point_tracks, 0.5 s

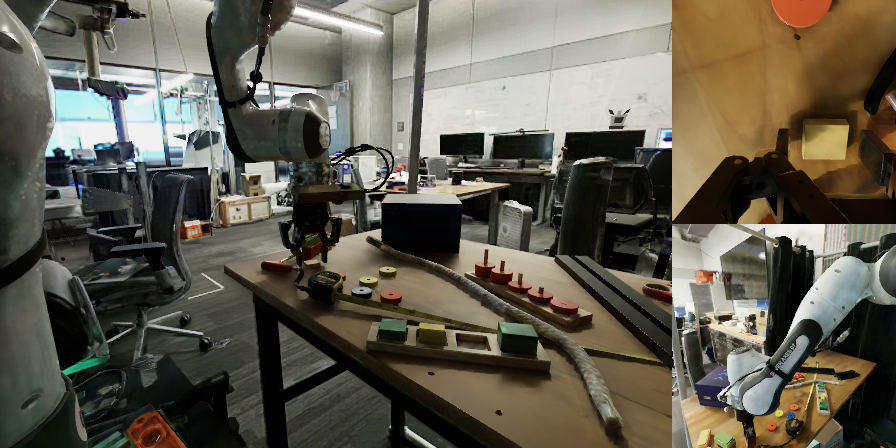R -53 81 783, 2 98 21, -92 10 -37, 50. Camera 259, -2 -98 -21
0: (310.3, 207.0, 0.758)
1: (326.9, 258.2, 0.796)
2: (297.2, 262.4, 0.770)

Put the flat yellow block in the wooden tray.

0: (310.3, 207.0, 0.758)
1: (316.6, 259.7, 0.787)
2: (307.9, 260.9, 0.779)
